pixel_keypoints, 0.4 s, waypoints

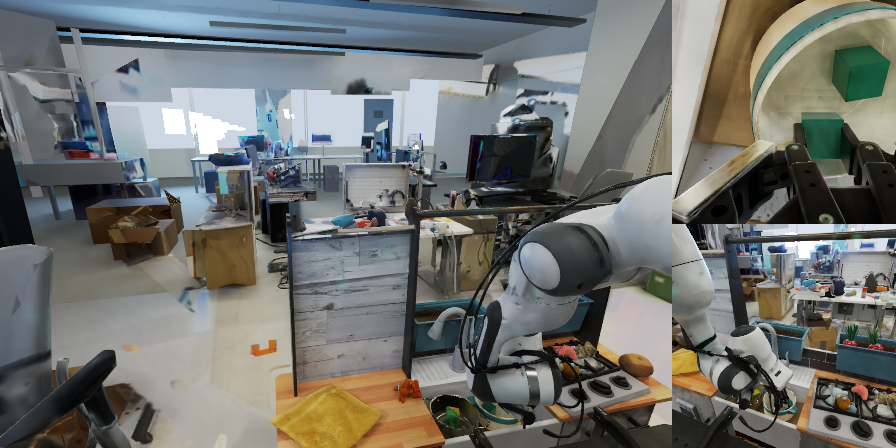R 496 517 900, 19 83 53, -56 -35 75, 29. Camera 711, 0 -96 -28

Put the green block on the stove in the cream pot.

R670731511668771521662763497
